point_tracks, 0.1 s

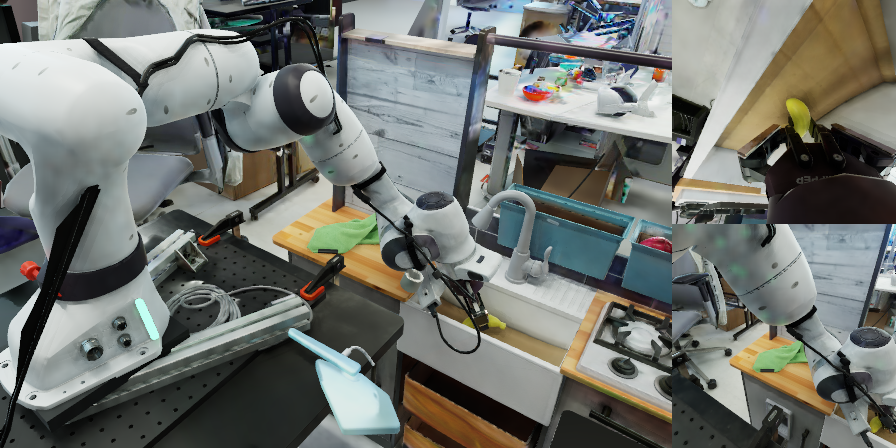R 323 217 1152, 39 77 50, -6 -52 85, 26. Camera 722, 0 -85 -53
0: (465.8, 282.7, 1.092)
1: (483.4, 328.1, 1.132)
2: (477.2, 313.9, 1.172)

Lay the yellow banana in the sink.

0: (467.9, 284.1, 1.090)
1: (483.1, 325.2, 1.142)
2: (480.5, 318.9, 1.159)
